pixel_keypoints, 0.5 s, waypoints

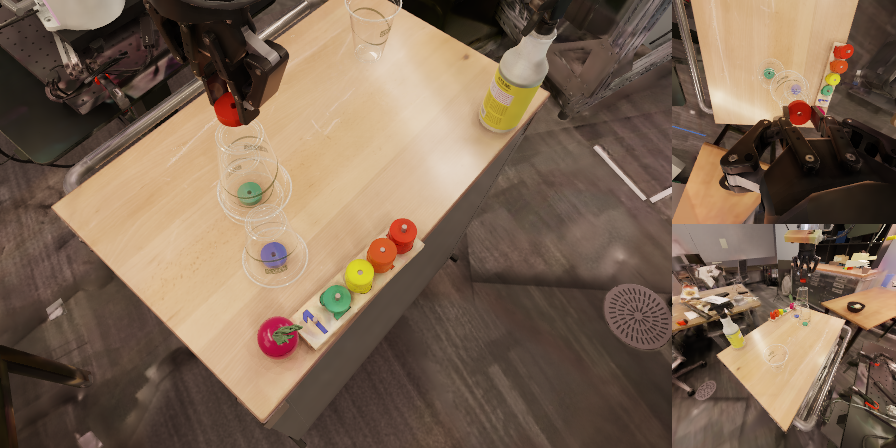R -98 -116 434, -1 46 89, 80 53 -26, 36. Camera 601, 1 -45 -89

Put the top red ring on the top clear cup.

R366154510380306505414338512
